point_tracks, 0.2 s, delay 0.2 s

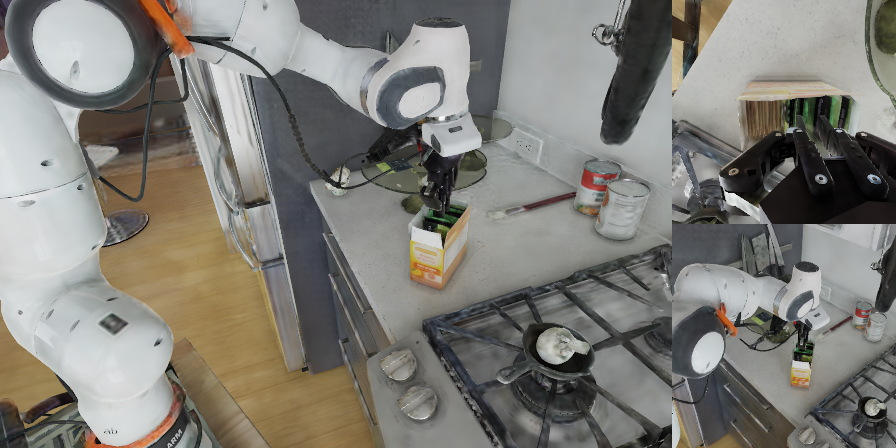R 207 -29 798, 18 75 64, 55 -62 57, 19. Camera 576, -10 -83 -55
0: (440.2, 157.2, 0.721)
1: (437.2, 215.3, 0.787)
2: (445.2, 203.4, 0.809)

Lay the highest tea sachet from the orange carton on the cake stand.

0: (439.6, 159.0, 0.719)
1: (438.6, 214.2, 0.789)
2: (442.7, 208.0, 0.801)
